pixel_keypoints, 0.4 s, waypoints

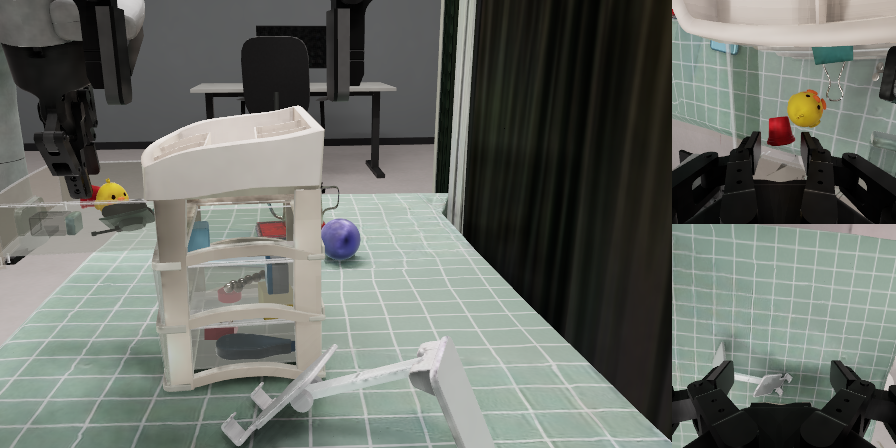R -45 -59 248, 0 96 29, -99 5 -15, 85. L -271 -57 623, -6 77 64, 13 64 -76, 36. Camera 308, 0 -96 -29

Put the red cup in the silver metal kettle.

R379052500511293499274297502 L224288518247465513257416518
